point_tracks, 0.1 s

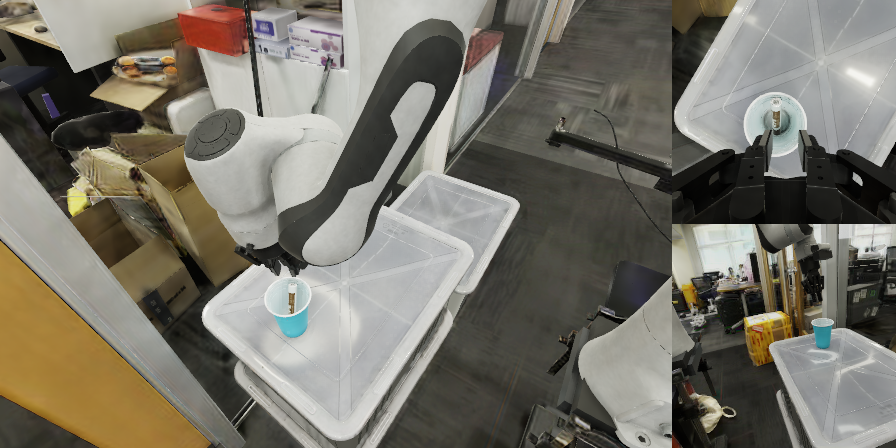R -92 78 637, 10 52 85, 99 6 -15, 25. Camera 722, -5 -72 -70
0: (267.3, 234.5, 0.535)
1: (272.8, 266.6, 0.640)
2: (296.8, 268.6, 0.633)

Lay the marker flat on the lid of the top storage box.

0: (270.1, 244.1, 0.555)
1: (274.3, 273.6, 0.660)
2: (297.8, 275.5, 0.654)
